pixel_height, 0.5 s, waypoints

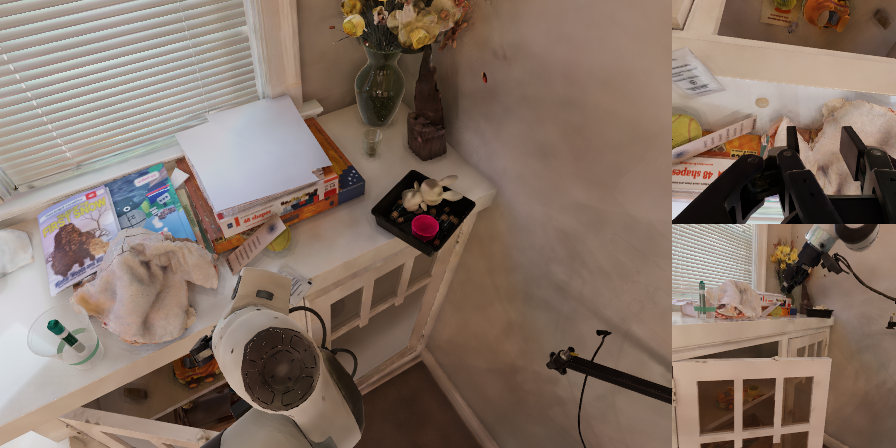R -166 644 303, -35 80 49, -79 3 -61, 37. Camera 1153, 1 78 62, 100 -1 0

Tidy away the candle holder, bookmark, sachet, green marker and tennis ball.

R098338564510474515496
